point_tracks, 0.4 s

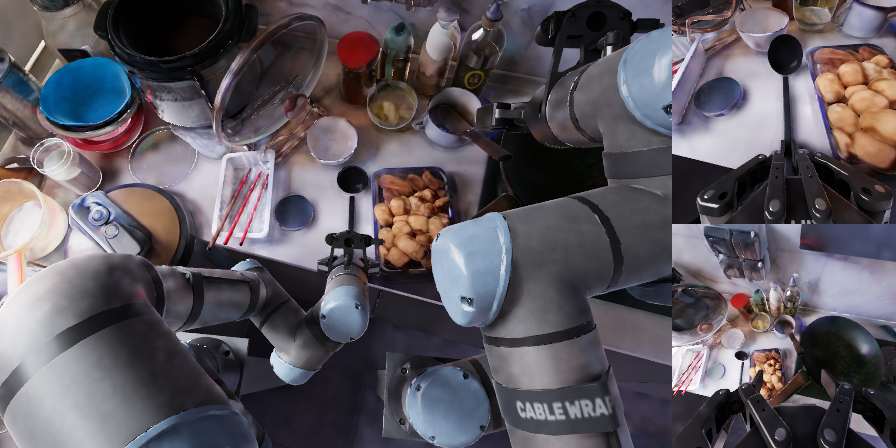R 258 -138 557, 9 -14 99, 99 5 -9, 88. L 31 74 910, 6 -21 97, 100 4 -5, 14. Camera 900, -4 -34 -94
0: (563.3, 113.2, 0.438)
1: (483.1, 123.2, 0.561)
2: (563.8, 125.4, 0.552)
10: (348.2, 274.6, 0.793)
11: (357.2, 256.9, 0.909)
12: (342.2, 256.3, 0.911)

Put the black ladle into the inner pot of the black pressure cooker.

10: (347.6, 267.6, 0.737)
11: (354.0, 249.8, 0.854)
12: (344.5, 249.4, 0.855)
